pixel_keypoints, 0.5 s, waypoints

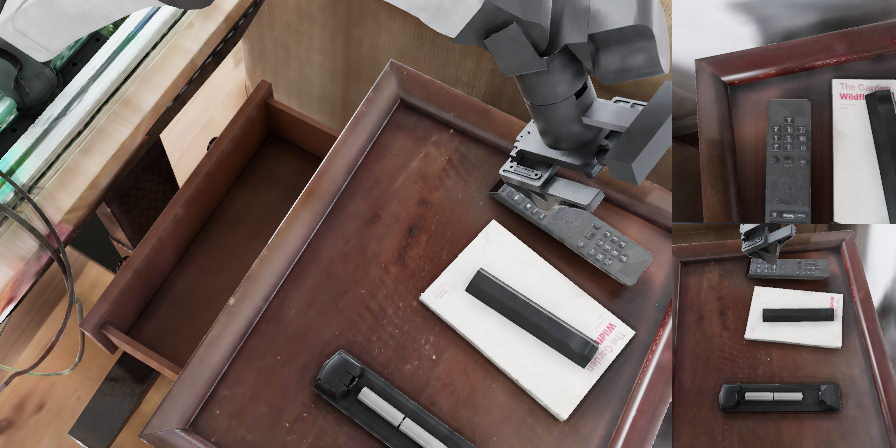R 230 -44 788, 47 62 62, -65 72 -23, 68. Camera 1025, 0 -40 -92

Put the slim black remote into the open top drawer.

R709364531768437528717531529
